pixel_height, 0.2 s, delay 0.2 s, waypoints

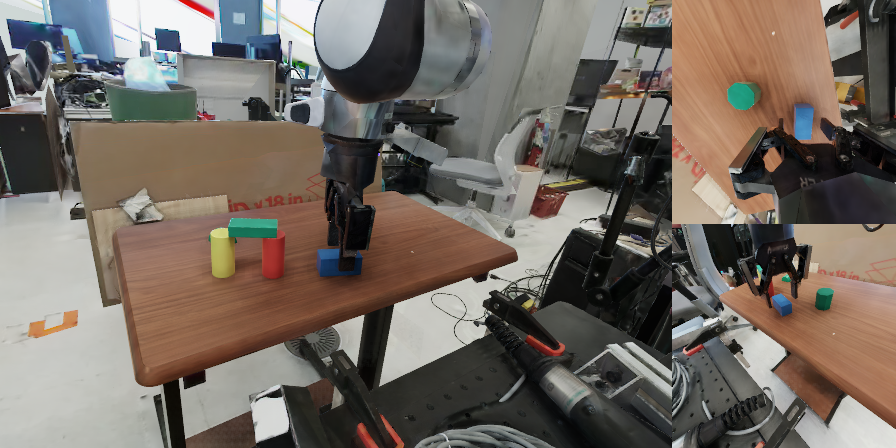R 27 246 458, 0 100 1, 22 1 -98, 63. Camera 274, 3 40 91, 100 -9 0

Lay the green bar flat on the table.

R303193118500499500499
